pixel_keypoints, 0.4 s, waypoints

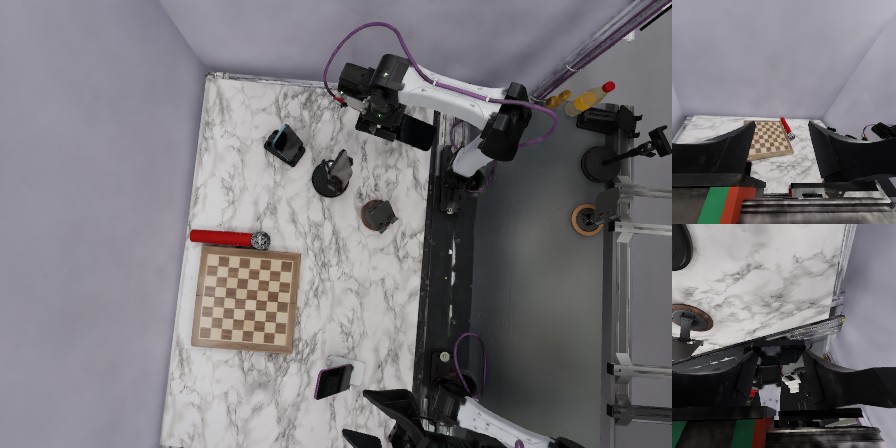R 153 -264 921, 9 0 100, 34 -94 -3, 71. L 42 339 608, -91 -33 -25, 38 -89 -25, 87. Camera 1054, 0 -8 -100

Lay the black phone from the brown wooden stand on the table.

R538305617542346596544321603 L582809500
